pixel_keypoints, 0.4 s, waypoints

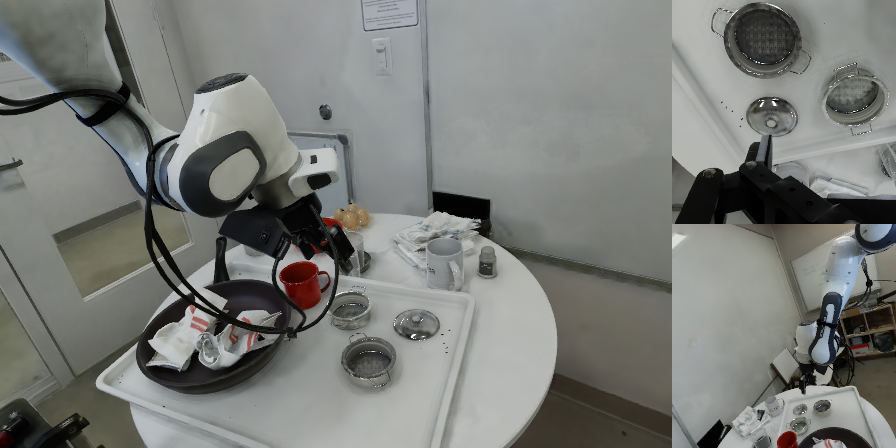R -11 68 700, 37 70 60, -70 -21 68, 89. Camera 585, -14 -88 -45

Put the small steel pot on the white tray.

R452476468506570471460545470
